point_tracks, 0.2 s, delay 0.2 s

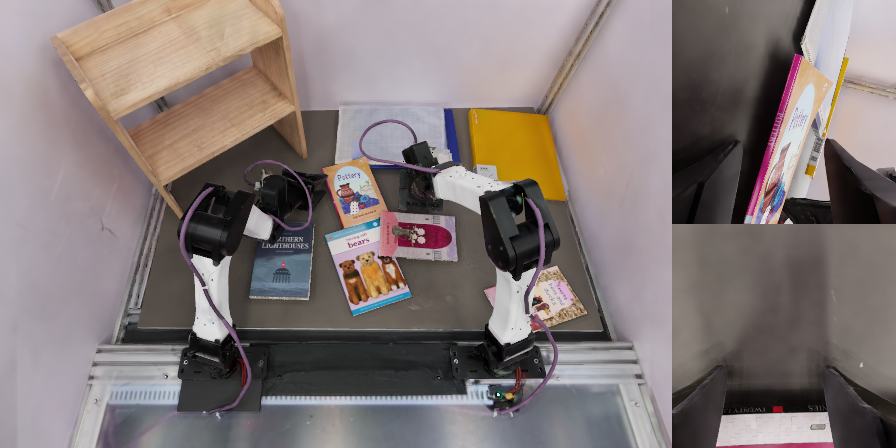R 221 -50 1089, 8 2 100, 99 6 -8, 59. L -42 -109 1118, 46 -54 70, 15 -73 -66, 50. Camera 954, -4 -48 -87
0: (423.2, 202.2, 0.969)
1: (402.5, 204.9, 1.092)
2: (432.2, 206.5, 1.085)
10: (298.2, 206.9, 1.034)
11: (322.4, 174.6, 1.095)
12: (319.3, 194.6, 1.142)

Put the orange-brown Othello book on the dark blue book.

0: (423.1, 203.2, 0.973)
1: (402.6, 206.5, 1.096)
2: (432.4, 207.9, 1.089)
10: (299.9, 208.8, 1.034)
11: (323.1, 176.2, 1.097)
12: (320.5, 196.5, 1.143)
